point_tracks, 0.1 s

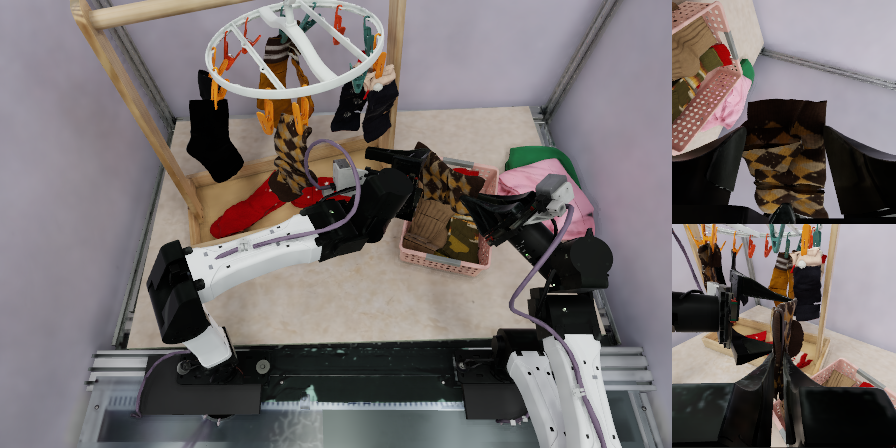R 234 -47 710, -65 -74 20, 75 -56 36, 8. L 154 -98 776, 38 -60 71, 2 -76 -65, 84. Camera 955, -4 -48 -88
0: (521.9, 248.8, 0.686)
1: (465.7, 201.4, 0.705)
2: (475.9, 192.6, 0.715)
10: (400.3, 208.7, 0.691)
11: (421.3, 148.2, 0.742)
12: (413.3, 194.7, 0.810)

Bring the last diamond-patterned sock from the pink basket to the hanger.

0: (522.2, 248.6, 0.685)
1: (467.6, 199.7, 0.705)
2: (474.9, 193.5, 0.712)
10: (400.6, 211.5, 0.695)
11: (421.6, 151.3, 0.746)
12: (413.3, 197.5, 0.814)
